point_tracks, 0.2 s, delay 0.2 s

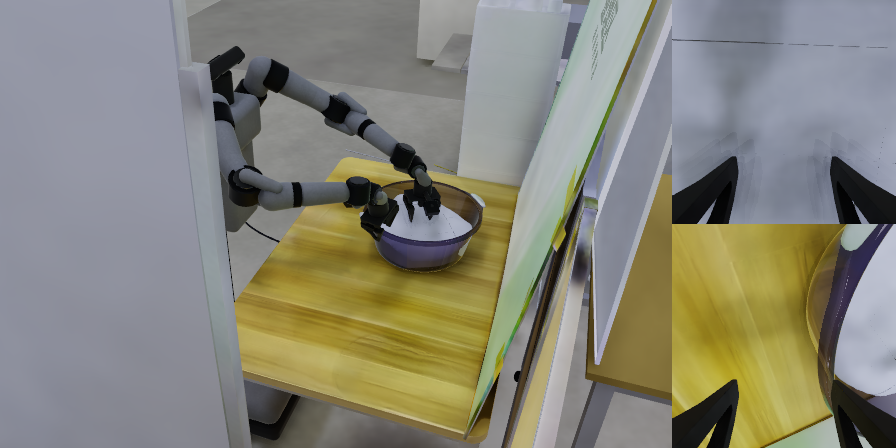R 134 20 1825, 17 66 73, 55 -68 48, 59. L 270 -21 2028, 0 83 56, -98 12 -17, 59. Camera 1250, 0 -83 -56
0: (377.5, 202.4, 1.737)
1: (375.5, 240.3, 1.806)
2: (389.5, 221.5, 1.844)
10: (423.0, 185.1, 1.961)
11: (408.4, 218.8, 2.022)
12: (432.1, 215.9, 2.035)

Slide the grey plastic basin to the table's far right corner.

0: (377.5, 202.4, 1.737)
1: (375.4, 240.4, 1.806)
2: (389.6, 221.4, 1.844)
10: (422.2, 186.3, 1.967)
11: (414.2, 219.1, 2.032)
12: (425.0, 217.8, 2.038)
